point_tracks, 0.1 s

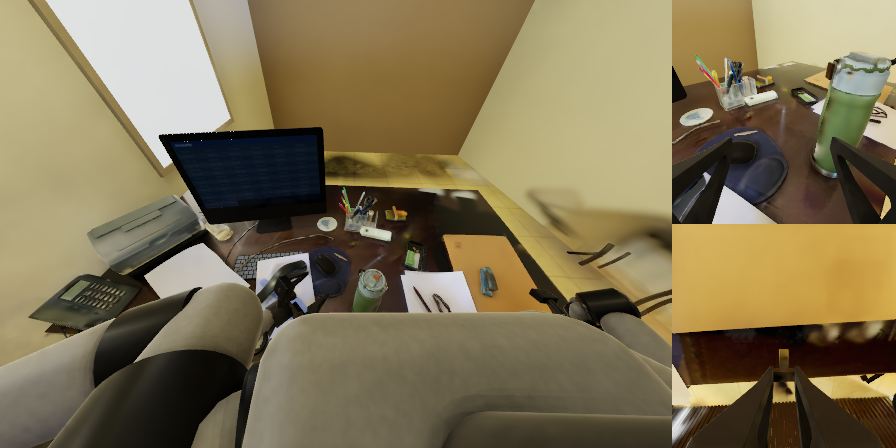R 603 338 563, 1 67 74, 99 7 -8, 19. L -60 175 532, 73 -40 55, 68 53 -51, 89. Base. Camera 683, 1 -70 -72
0: (574.5, 325.8, 0.475)
1: (530.4, 336.0, 0.565)
2: (544.3, 337.5, 0.562)
10: (276.5, 313.8, 0.466)
11: (327.5, 299.8, 0.504)
12: (303.7, 272.9, 0.560)
base: (0.000, 0.000, 0.000)

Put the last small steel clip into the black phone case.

0: (574.1, 325.3, 0.475)
1: (531.7, 335.8, 0.564)
2: (541.9, 336.9, 0.562)
10: (276.5, 313.7, 0.466)
11: (327.6, 300.0, 0.504)
12: (303.6, 272.8, 0.560)
